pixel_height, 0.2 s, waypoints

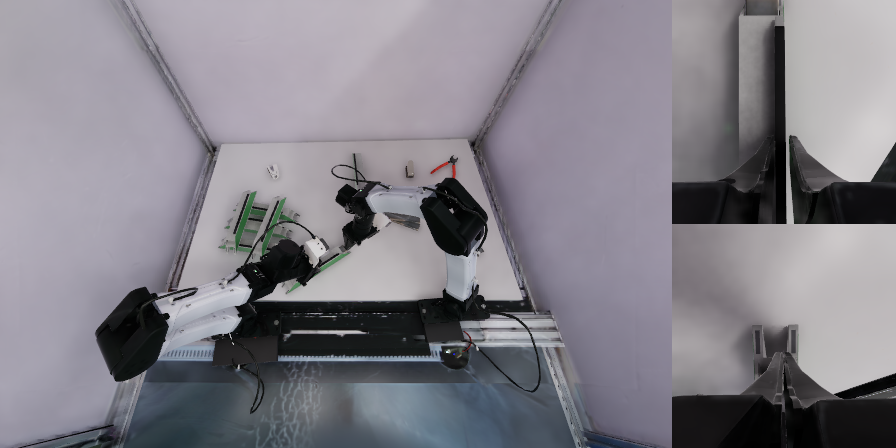R 23 816 376, -8 99 -7, 58 -1 -81, 0. L -83 797 293, 65 62 44, 56 0 -83, 7. Camera 852, -3 87 49, 100 3 0

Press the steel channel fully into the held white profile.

R342248040497503509500 L317267055500500500493
